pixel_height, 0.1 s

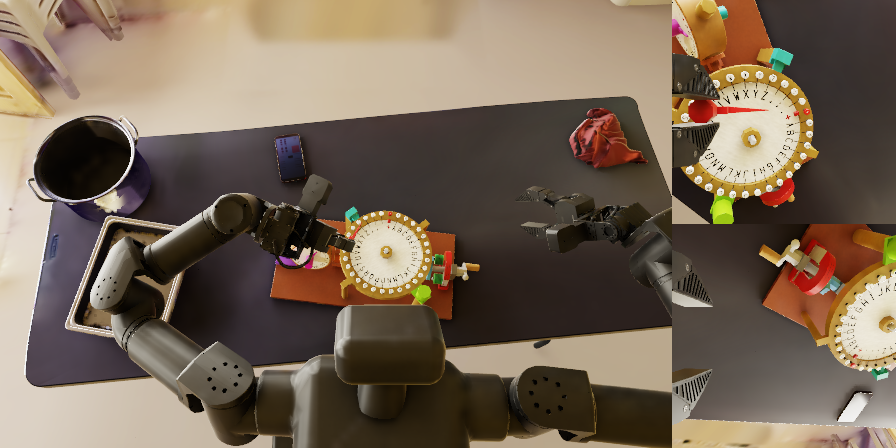R 423 1098 490, -42 80 42, -26 -55 79, 60. L -2 1101 417, 43 88 19, 79 -27 -55, 22. Camera 1351, -2 92 39, 100 2 0

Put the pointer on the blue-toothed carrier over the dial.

R524212253500500500501 L371240236499502516478
